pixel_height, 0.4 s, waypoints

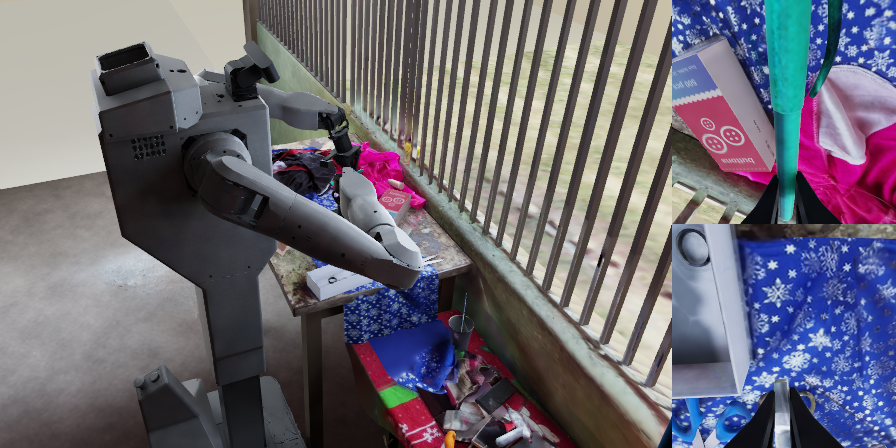R 32 1158 1602, -1 100 1, -45 -1 89, 9. L 59 1090 1913, 33 94 -4, -65 26 71, 10. Camera 1437, 0 56 83, 100 0 0

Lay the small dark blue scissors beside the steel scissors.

R356227268500518500491 L353172347500500500490
